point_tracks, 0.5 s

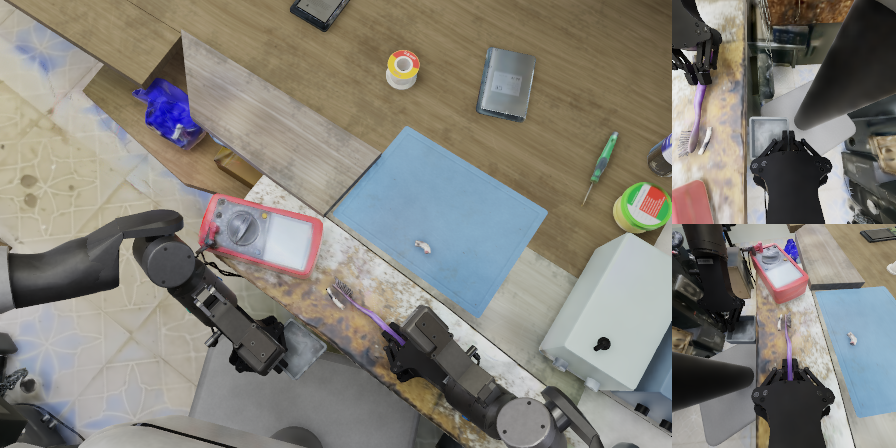R 80 156 929, -55 -33 77, 68 -71 19, 9. L -82 207 951, 51 65 56, -69 70 -18, 4. Camera 960, 0 -24 -97
0: (449.0, 375.3, 0.837)
1: (385.1, 340.2, 0.926)
2: (398.6, 325.3, 0.932)
10: (230.4, 319.2, 0.883)
11: (274.1, 371.4, 0.949)
12: (285.6, 359.4, 0.953)

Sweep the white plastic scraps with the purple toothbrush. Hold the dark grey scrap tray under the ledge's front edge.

0: (437.5, 387.5, 0.839)
1: (374.9, 353.0, 0.929)
2: (383.5, 342.0, 0.933)
10: (232.0, 317.9, 0.884)
11: (276.4, 369.4, 0.949)
12: (286.0, 359.3, 0.953)
